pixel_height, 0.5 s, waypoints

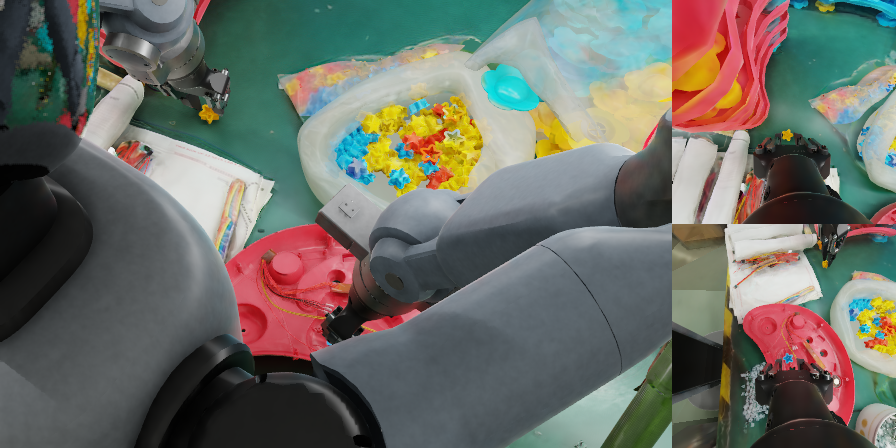R 5 1088 590, -25 94 23, 65 -2 76, 33. L -161 1107 917, 11 94 32, 95 -1 -30, 29. Camera 1126, 0 83 56, 100 0 0

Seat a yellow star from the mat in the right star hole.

R383317082500500500501 L210110018500500501487
